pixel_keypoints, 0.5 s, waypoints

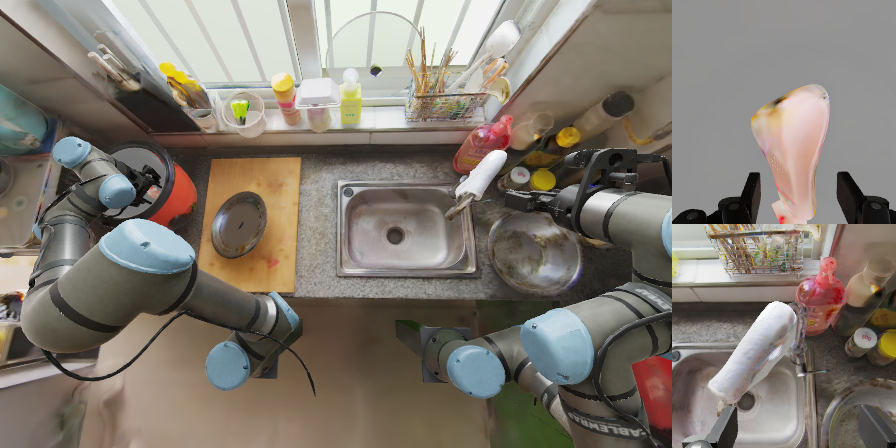R 394 -61 584, 3 -27 96, 100 -1 -3, 87. L -625 -102 987, 4 25 97, -51 84 -19, 59. Camera 998, -4 -24 -97

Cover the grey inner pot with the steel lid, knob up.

R737475500664456500721455500 L236390266266441294287403300
